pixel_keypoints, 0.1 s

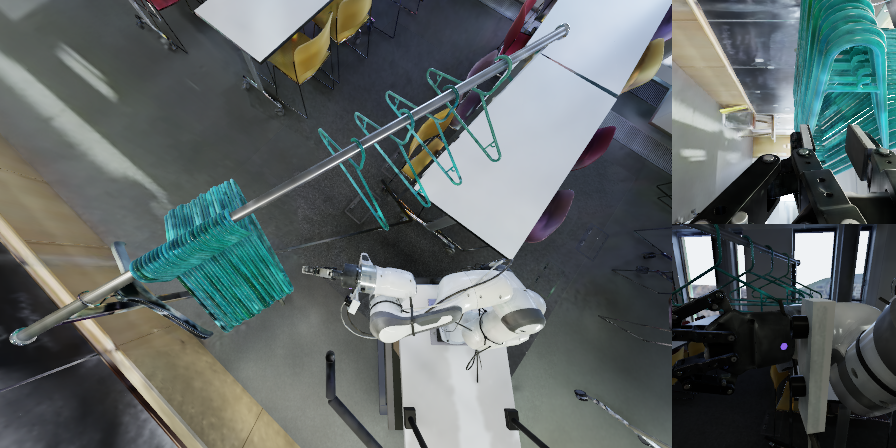R -93 145 670, -99 -14 3, 0 -19 -98, 30. Camera 1329, 0 -19 -98

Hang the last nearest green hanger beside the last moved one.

R501583493466575500463576486
